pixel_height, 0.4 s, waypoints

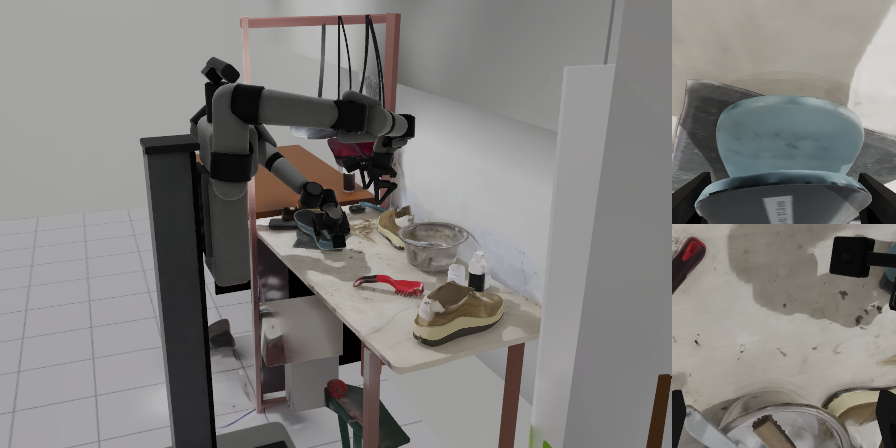R 105 580 1845, -20 97 15, -35 -21 91, 89. L -26 796 2053, -15 85 50, -96 -1 -27, 67. Camera 837, 0 34 94, 100 0 0

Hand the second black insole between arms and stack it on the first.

R373193257500500500501 L328239038499501499523
